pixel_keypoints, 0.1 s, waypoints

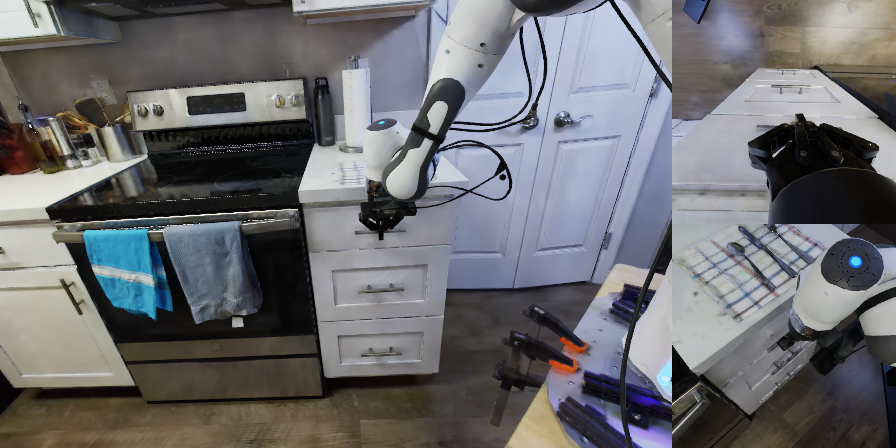R 132 33 959, 8 76 64, -100 6 5, 1. Camera 318, -7 -89 -44

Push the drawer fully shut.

R546467476548518478544517477
